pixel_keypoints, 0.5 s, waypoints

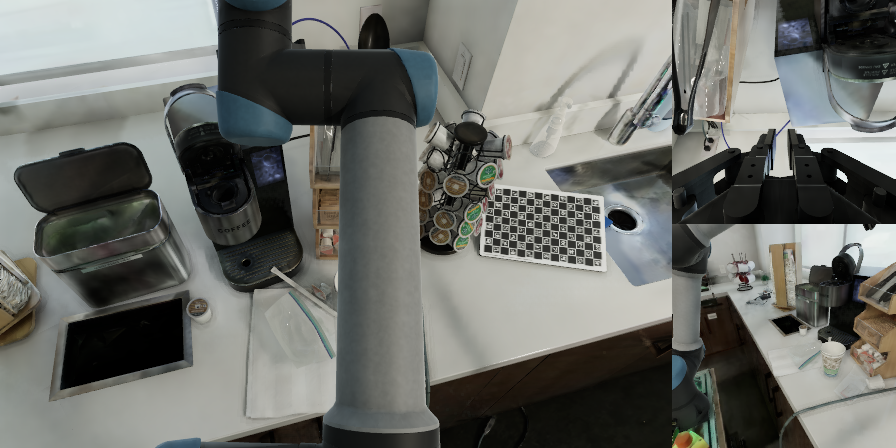R -115 -246 688, -13 -2 99, -98 18 -13, 12. Camera 912, -1 -59 -80

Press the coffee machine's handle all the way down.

R335208546352252535339256535
